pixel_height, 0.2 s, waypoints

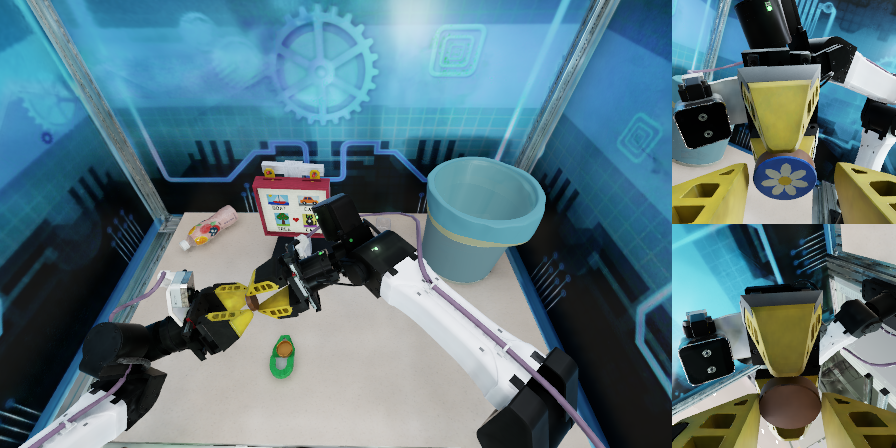R -132 457 273, -91 29 -29, 37 88 -29, 31. L -149 462 266, 93 -25 27, 17 -34 -92, 47. Camera 807, -1 72 69, 100 1 0

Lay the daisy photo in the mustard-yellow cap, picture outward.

R258299352500500500469 L248305343499499499456
